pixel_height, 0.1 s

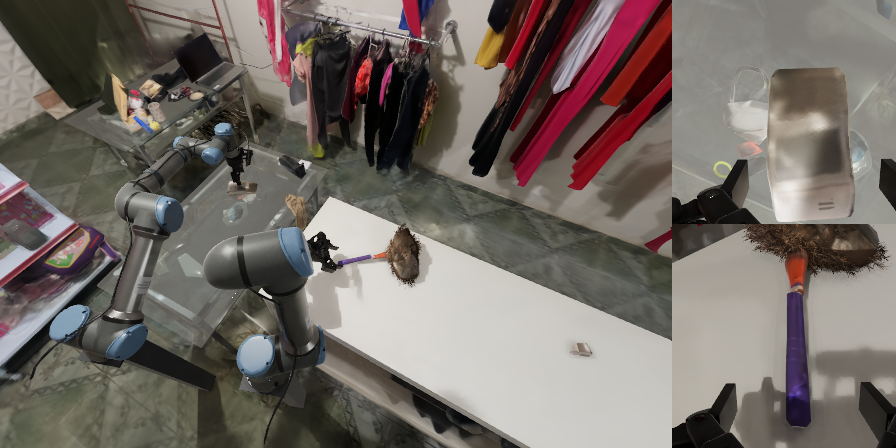R 16 1110 620, 77 62 15, 19 0 -98, 86. L -499 1130 1106, 0 100 0, 2 0 -100, 88. Camera 1163, 0 81 58, 100 0 0

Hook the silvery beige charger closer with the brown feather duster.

R341259044500500500463 L241179033
